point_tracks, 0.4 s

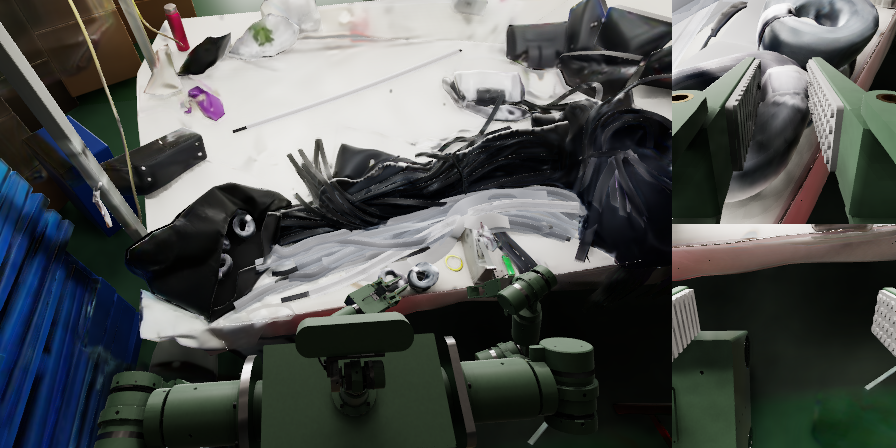R 443 209 1212, -2 27 96, 100 -4 4, 85. L 208 196 1316, 70 -25 67, 63 65 -42, 25. Camera 1277, -1 -54 -84
0: (501.1, 289.4, 1.096)
1: (467.0, 294.8, 1.210)
2: (501.7, 293.2, 1.214)
10: (376.6, 297.9, 1.236)
11: (404.9, 289.3, 1.307)
12: (395.3, 279.4, 1.326)

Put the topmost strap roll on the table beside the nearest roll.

10: (376.1, 299.3, 1.242)
11: (401.6, 288.2, 1.318)
12: (397.4, 283.8, 1.327)
